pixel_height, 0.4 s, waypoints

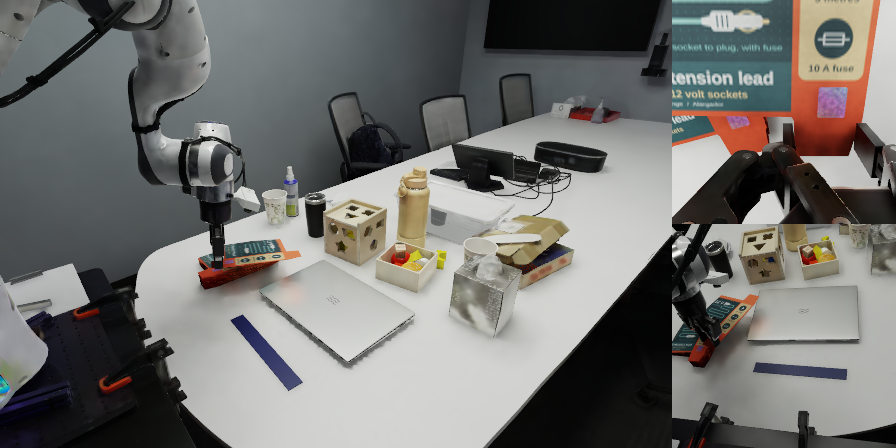R -311 522 866, -7 99 -11, 31 -8 -95, 48. Camera 629, -1 44 90, 100 2 0

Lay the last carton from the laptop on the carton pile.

R206262078498462497490
